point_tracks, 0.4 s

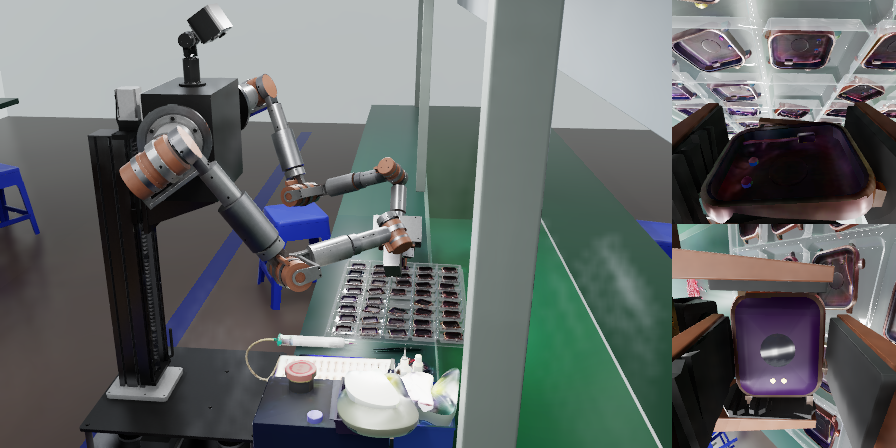R 173 107 1986, 15 42 90, -5 91 -41, 37. L 175 114 1997, -7 90 -42, 99 4 -9, 45. Camera 874, 0 -94 -34
0: (392.6, 244.9, 1.878)
1: (396.0, 251.8, 1.998)
2: (395.6, 270.3, 1.974)
10: (397.4, 226.0, 2.048)
11: (407.2, 263.7, 1.994)
12: (384.7, 262.8, 2.000)

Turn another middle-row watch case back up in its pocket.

0: (392.6, 244.8, 1.878)
1: (395.9, 253.8, 1.995)
2: (395.6, 268.2, 1.977)
10: (397.4, 225.9, 2.047)
11: (409.7, 263.8, 1.993)
12: (382.2, 262.7, 2.000)
